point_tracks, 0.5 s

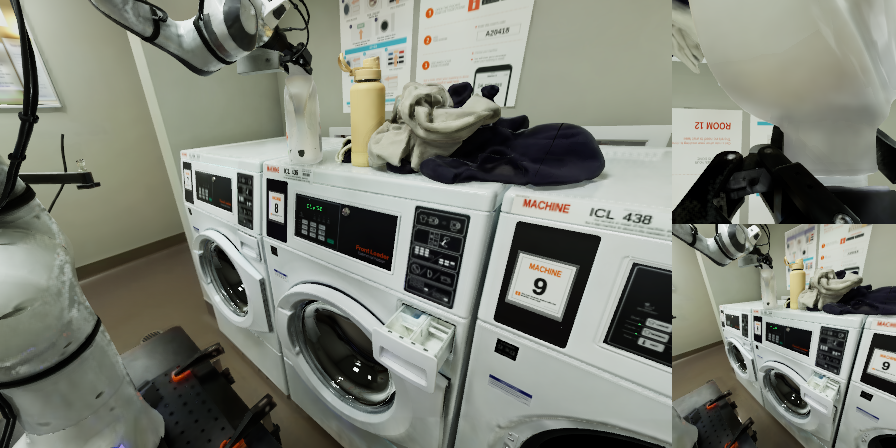R -102 -444 811, 45 11 89, -87 -15 46, 57. Camera 161, -5 -92 -39
0: (274.5, 44.0, 0.705)
1: (311.9, 70.9, 0.794)
2: (290.6, 73.6, 0.829)

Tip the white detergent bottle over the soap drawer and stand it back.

0: (271.3, 29.5, 0.689)
1: (304.0, 59.4, 0.787)
2: (293.7, 61.0, 0.804)
